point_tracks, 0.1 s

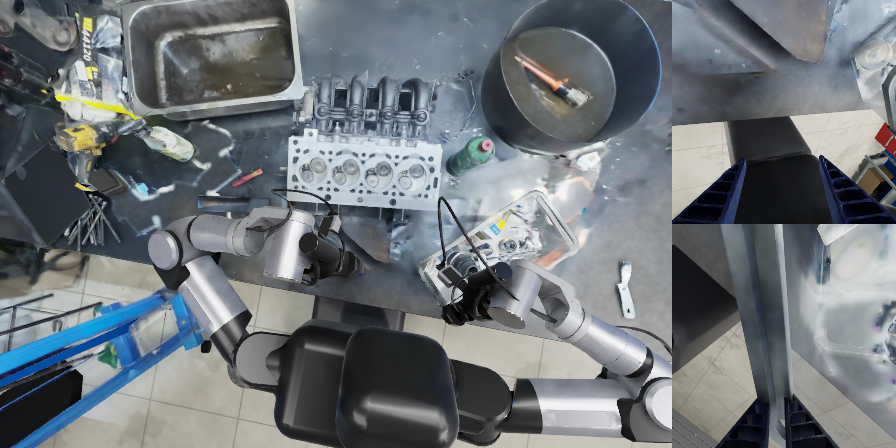R 303 237 867, -19 34 92, 84 -44 33, 13. L 30 121 804, 40 26 88, 92 -6 -40, 60. Camera 1006, -6 -3 -100
0: (474.3, 307.5, 0.756)
1: (443.8, 314.9, 0.862)
2: (452.5, 308.5, 0.872)
10: (328.0, 265.3, 0.698)
11: (363.4, 272.5, 0.788)
12: (333.5, 272.5, 0.820)

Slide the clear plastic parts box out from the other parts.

0: (465.0, 303.8, 0.757)
1: (436.1, 309.5, 0.864)
2: (441.6, 306.0, 0.871)
10: (328.0, 265.3, 0.698)
11: (363.6, 272.6, 0.788)
12: (333.4, 272.6, 0.820)
